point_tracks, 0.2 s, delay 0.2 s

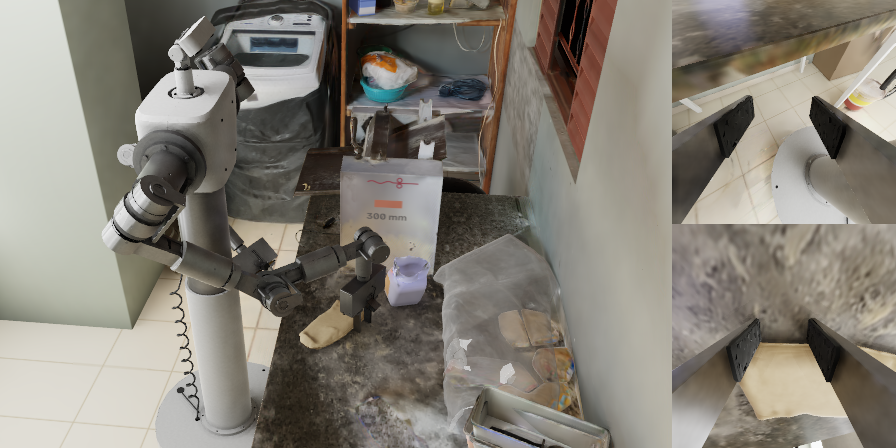R 79 295 2039, 1 83 56, -61 45 -66, 44. L -193 221 2237, 65 76 -7, -60 45 -66, 55. Camera 1411, 0 -83 -56
0: (363.1, 292.0, 1.972)
1: (368.6, 317.3, 2.060)
2: (356.1, 329.0, 2.018)
10: (253.5, 263.7, 2.245)
11: (269.5, 297.6, 2.212)
12: (284.5, 285.7, 2.261)

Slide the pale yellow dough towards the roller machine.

0: (355.4, 285.7, 1.994)
1: (359.8, 310.3, 2.085)
2: (350.2, 323.2, 2.037)
10: (253.5, 263.7, 2.245)
11: (269.5, 297.6, 2.212)
12: (284.5, 285.7, 2.262)
